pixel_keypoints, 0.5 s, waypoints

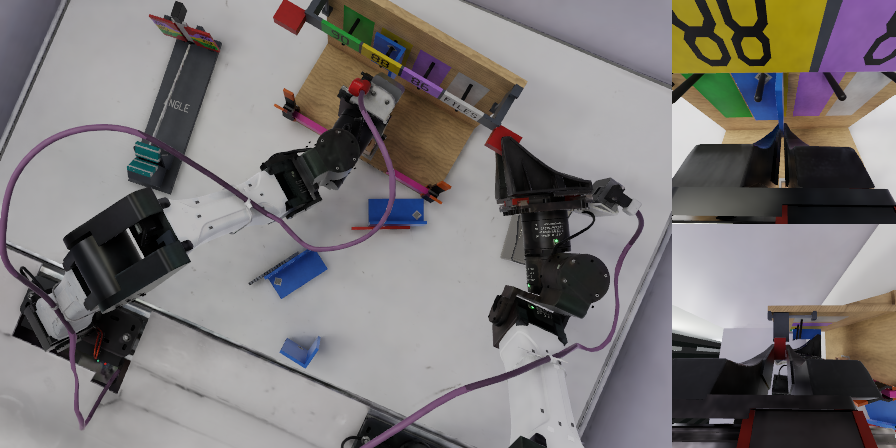R 231 -102 656, -8 -100 3, -1 3 100, 18. L 82 -220 773, 54 -83 14, 84 54 -3, 5. Camera 865, 0 -3 -100

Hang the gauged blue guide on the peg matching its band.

R682520500678381500668389500 L511382501563299500542279500
